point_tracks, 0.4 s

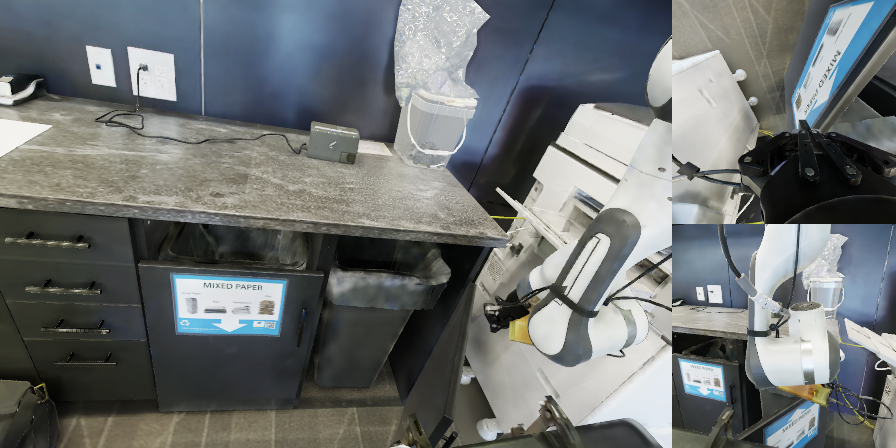R 384 249 836, -14 59 79, -97 -24 0, 0. Camera 433, 19 -82 -53
0: (522.9, 306.9, 0.741)
1: (498.7, 327.9, 0.836)
2: (490.5, 325.9, 0.836)

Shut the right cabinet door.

0: (502.3, 312.4, 0.782)
1: (482.1, 333.8, 0.874)
2: (474.3, 331.8, 0.874)
